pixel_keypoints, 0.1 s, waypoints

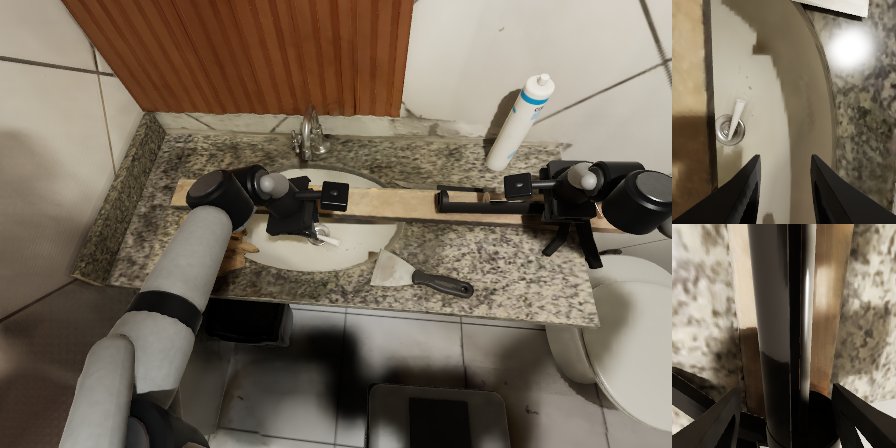R 408 -37 670, 10 27 96, 6 -96 26, 54. L -44 6 646, 41 44 80, -10 89 -44, 29. Base. Camera 671, -7 -45 -89

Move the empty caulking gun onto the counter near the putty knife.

R744437506710502504706444506 L443456499475525499479484502 B500500500
